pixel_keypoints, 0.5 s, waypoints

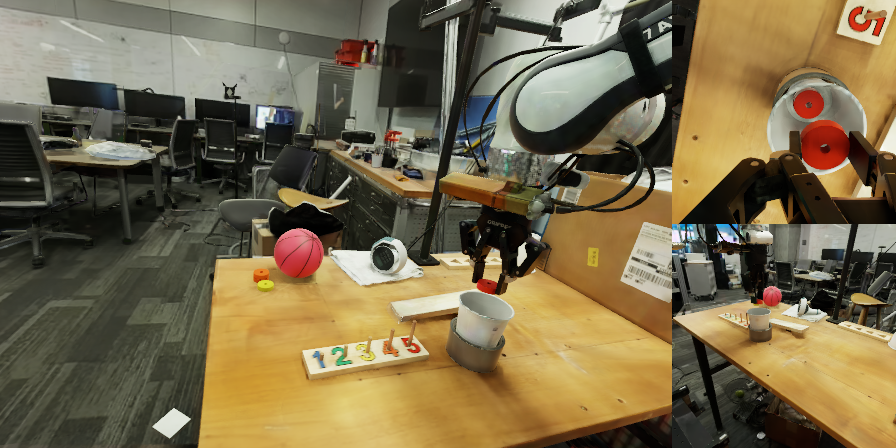R 254 96 543, -8 95 30, -56 -29 78, 35. Camera 387, 11 -94 -32

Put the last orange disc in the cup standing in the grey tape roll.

R672498510659602539647594488
